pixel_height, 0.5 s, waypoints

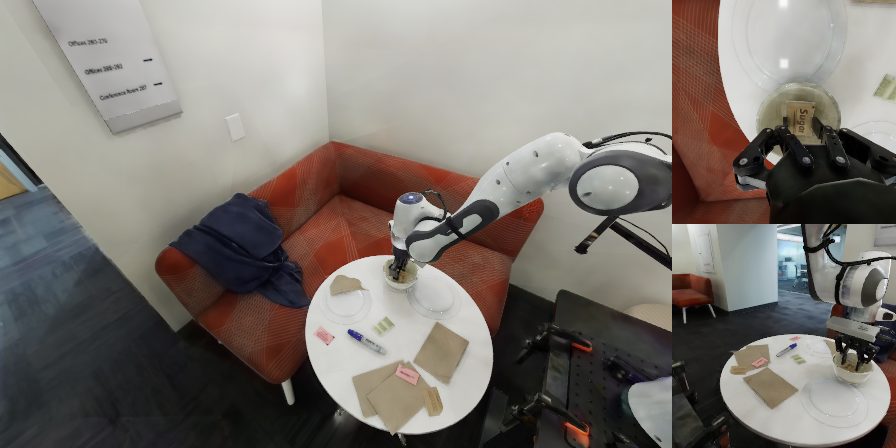R 203 819 634, 1 100 -2, -62 0 -78, 47. Camera 867, -3 66 75, 100 4 0

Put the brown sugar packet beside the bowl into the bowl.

R399272045501498501461
